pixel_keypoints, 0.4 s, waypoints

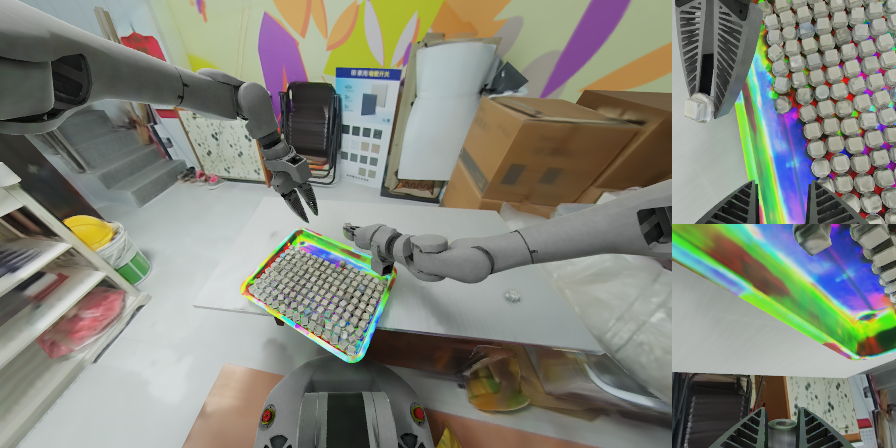R 43 20 725, -44 -15 89, -89 20 -41, 19. L -83 -28 669, 32 72 61, -66 63 -40, 32. Base. Camera 646, 0 -75 -66

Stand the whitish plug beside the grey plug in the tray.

R521522502502508488496514492 L457444513467500508481482511 B500500500
